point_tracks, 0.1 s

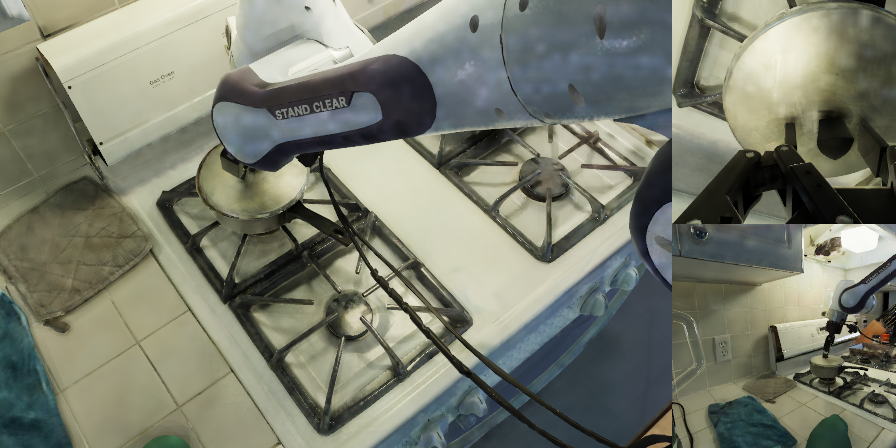R -123 -93 846, -24 44 87, -44 75 -50, 50. Camera 763, 0 -54 -84
0: (260.1, 108.3, 0.742)
1: (261.9, 142.5, 0.864)
2: (236.8, 176.6, 0.829)

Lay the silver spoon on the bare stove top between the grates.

0: (266.4, 86.9, 0.714)
1: (268.5, 125.8, 0.836)
2: (242.4, 159.9, 0.801)
